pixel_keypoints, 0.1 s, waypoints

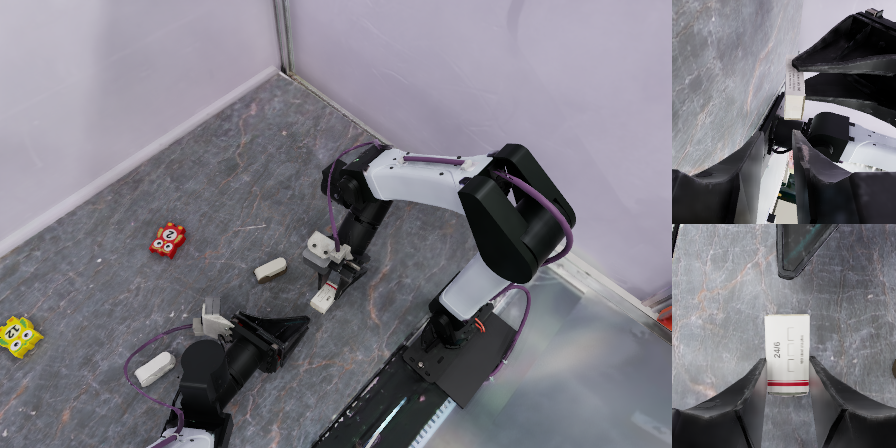R -12 117 764, -47 87 15, -83 -50 26, 31. L -63 172 739, 52 -55 65, 16 -69 -71, 21. Camera 805, 1 -50 -87

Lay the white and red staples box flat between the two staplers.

R526510499504607503484586501 L422723498469633495467650492
